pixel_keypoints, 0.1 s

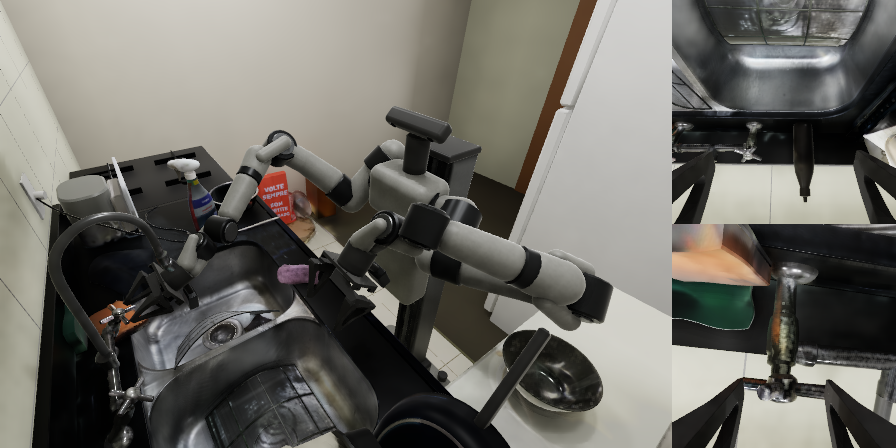R -440 185 709, -74 62 -25, 63 53 -57, 52. L -20 154 599, -50 84 18, 56 48 -67, 89. Base. Camera 843, 0 -83 -56

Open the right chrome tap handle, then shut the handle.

R350576497298613499308650494 B500500500
